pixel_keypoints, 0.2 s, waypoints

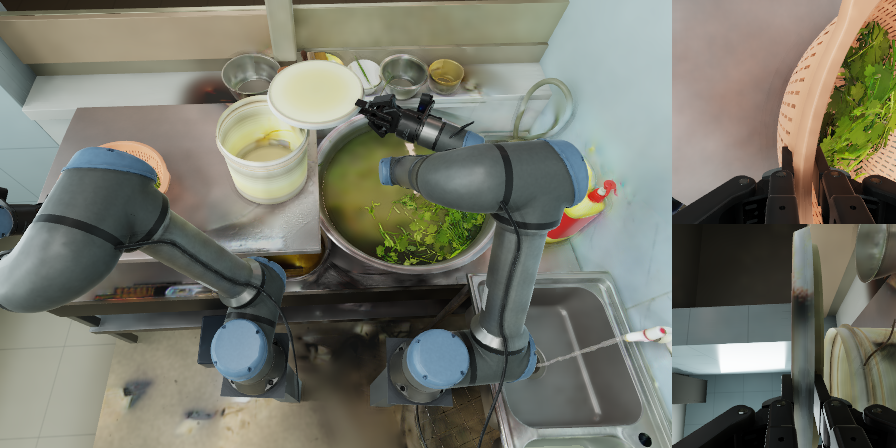R 63 -306 981, -89 -41 19, -4 50 87, 15. L -705 -19 1024, 35 -7 93, 45 -86 -23, 14. Camera 1202, 1 -47 -88

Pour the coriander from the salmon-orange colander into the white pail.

R566350500525320507523330494 L185484472237476477235486474
